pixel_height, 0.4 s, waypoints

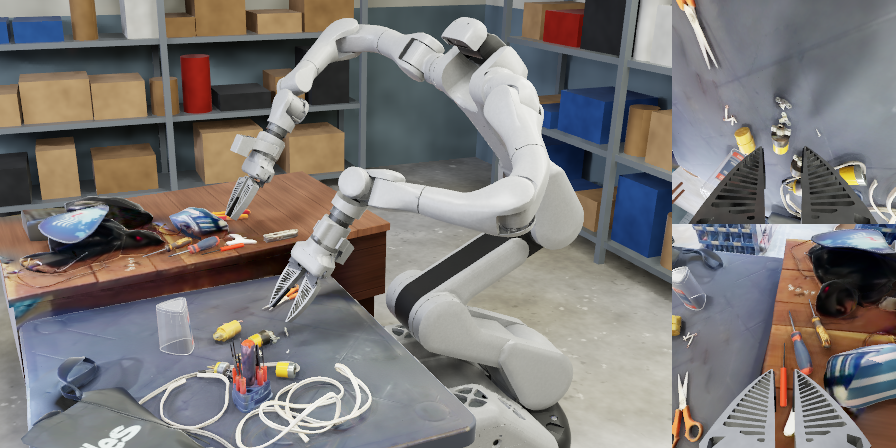R -283 687 1969, -46 83 -32, -55 1 83, 23. L -120 776 1559, -53 84 -13, 67 32 -67, 49. Camera 864, 0 34 94, 100 0 0

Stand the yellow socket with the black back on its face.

R231211185499500502502 L278312082500503496501
